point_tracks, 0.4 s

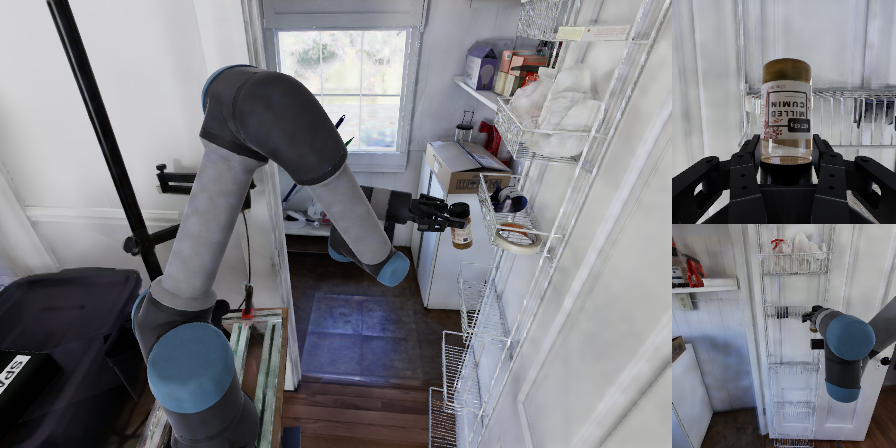R 271 -15 731, 97 18 -15, 22 -52 83, 42. Camera 650, 0 -85 -53
0: (403.4, 208.1, 0.749)
1: (458.7, 224.6, 0.706)
2: (456.4, 210.7, 0.757)

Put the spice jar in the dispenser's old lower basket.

0: (428.7, 255.2, 0.811)
1: (475.8, 273.8, 0.799)
2: (474.4, 268.2, 0.817)
